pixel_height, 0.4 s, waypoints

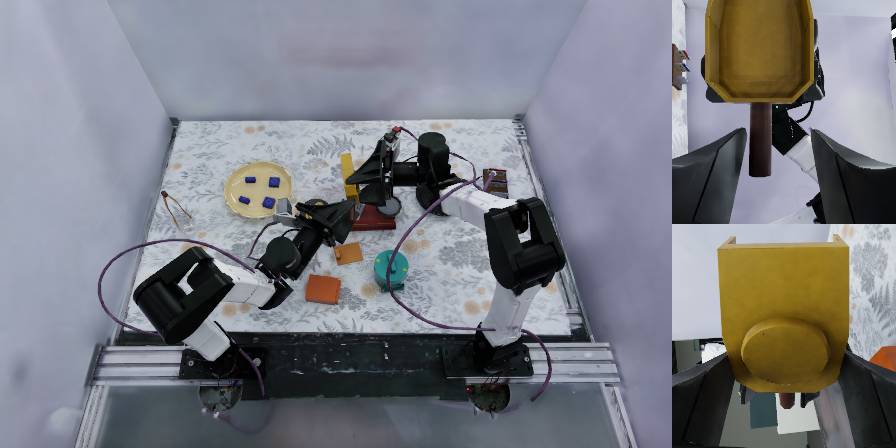R 27 743 522, -99 12 10, 13 99 6, 78. L 14 737 459, 56 -17 81, -17 -98 -8, 53. Camera 968, -2 87 50, 100 2 0

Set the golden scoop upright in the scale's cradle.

R354187225500500500459 L349209221498499504500
